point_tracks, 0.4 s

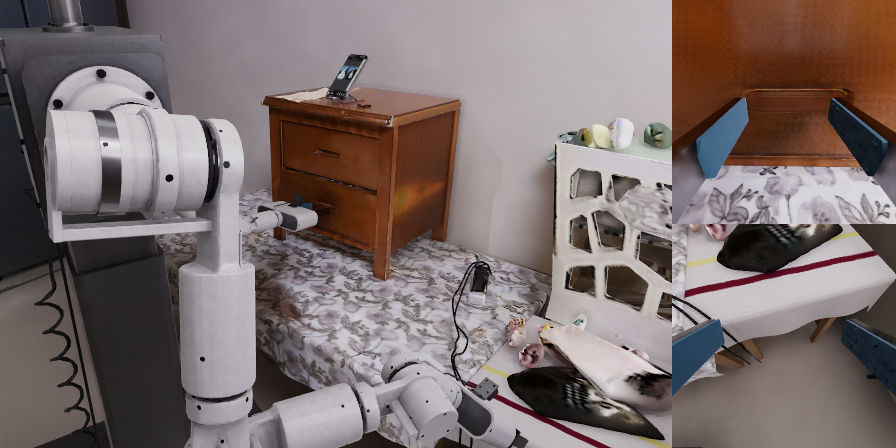R 285 354 898, 62 48 63, 54 32 -78, 94. L -59 -50 1584, 62 -18 77, 78 25 -57, 64. Base. Head 23 46. Camera 778, 0 -92 -40
0: (465.9, 406.3, 0.823)
1: (472.5, 404.1, 0.942)
2: (523.4, 444.3, 0.854)
10: (291.0, 214.5, 1.492)
11: (327.7, 211.4, 1.560)
12: (307.2, 205.1, 1.608)
base: (0.000, 0.000, 0.000)
head: (0.398, 0.798)

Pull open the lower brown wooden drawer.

0: (465.9, 406.4, 0.823)
1: (472.6, 404.2, 0.942)
2: (523.4, 444.4, 0.854)
10: (291.9, 214.0, 1.496)
11: (327.8, 210.7, 1.565)
12: (308.7, 204.8, 1.610)
base: (0.000, 0.000, 0.001)
